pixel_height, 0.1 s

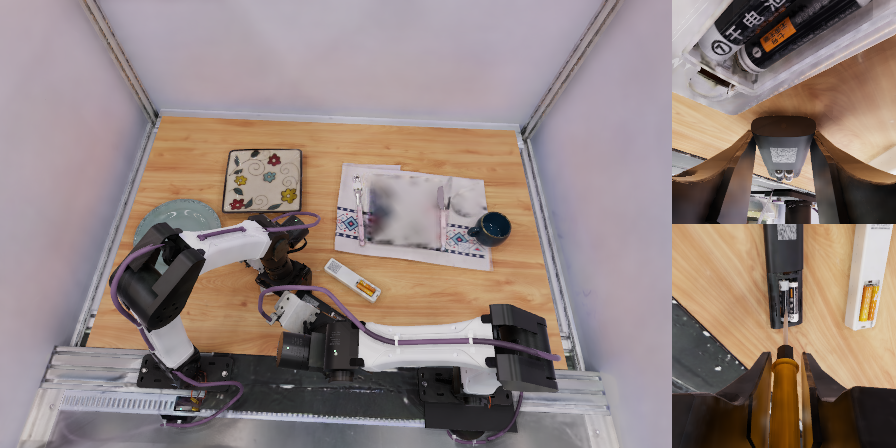R 8 835 192, -15 83 54, 54 -39 75, 17. L -72 923 294, 15 98 -16, 55 5 83, 39. Camera 937, 1 88 47, 100 -1 0

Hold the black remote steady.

R348321123513521513483 L302292015505502499485
